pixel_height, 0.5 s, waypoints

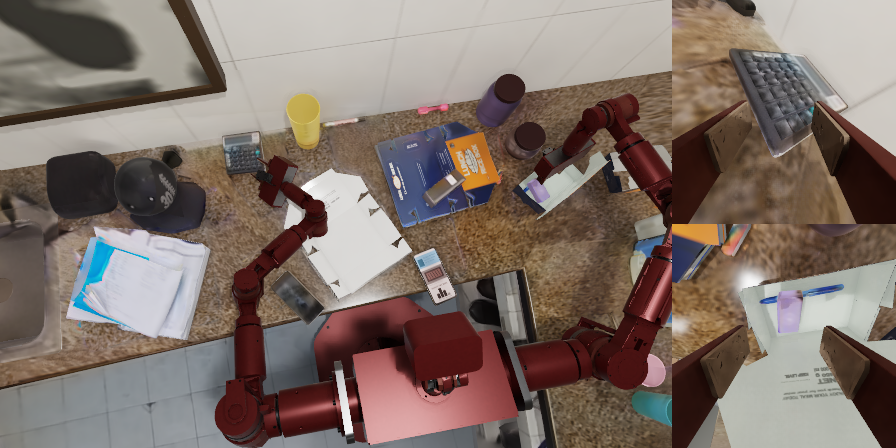R 626 1207 423, 9 99 -14, 86 -1 51, 55. L -251 1316 483, -67 45 59, 40 -46 80, 46. Camera 1345, 0 98 22, 100 0 0

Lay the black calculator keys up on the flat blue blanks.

R550175133500500500501 L259168030500500500501
